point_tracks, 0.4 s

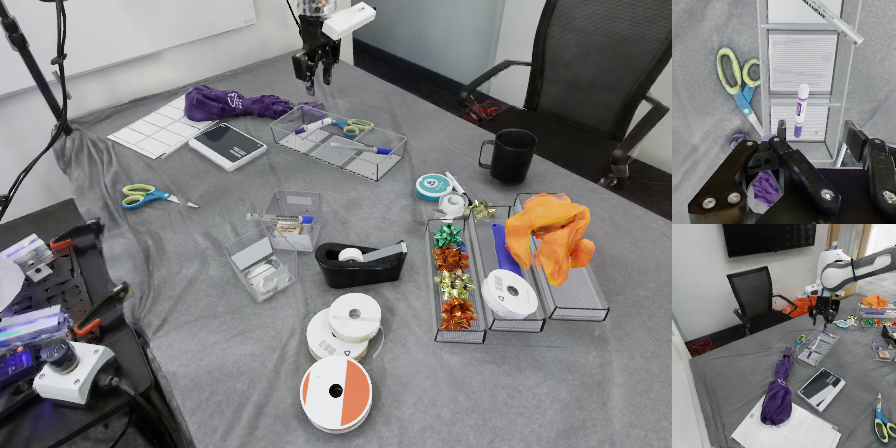R -40 -323 1018, 1 71 70, -61 56 -56, 60. Camera 612, -7 -74 -67
0: (316.8, 33.7, 0.934)
1: (329.6, 79.5, 1.041)
2: (307.8, 92.7, 0.996)

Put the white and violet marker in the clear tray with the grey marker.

0: (317.1, 34.5, 0.936)
1: (329.8, 80.0, 1.043)
2: (308.0, 93.2, 0.999)
